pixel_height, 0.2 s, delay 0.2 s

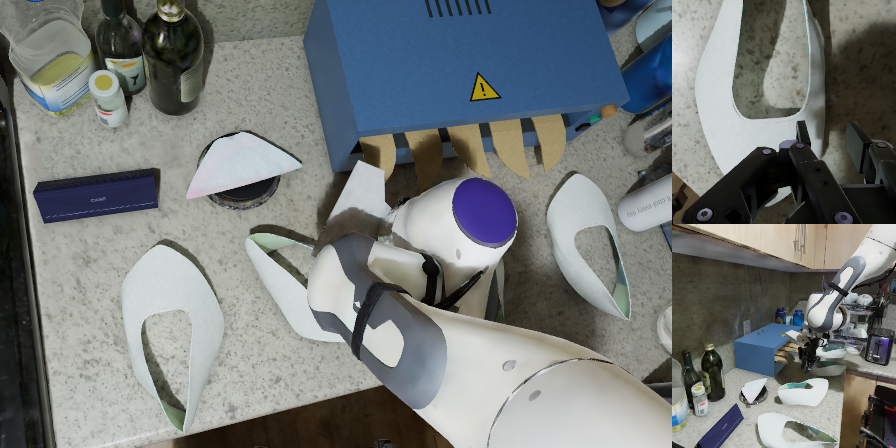R 237 848 204, -7 99 9, 43 -5 90, 33. Camera 953, 21 94 28, 98 -22 0

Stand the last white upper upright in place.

R321248102509476489499
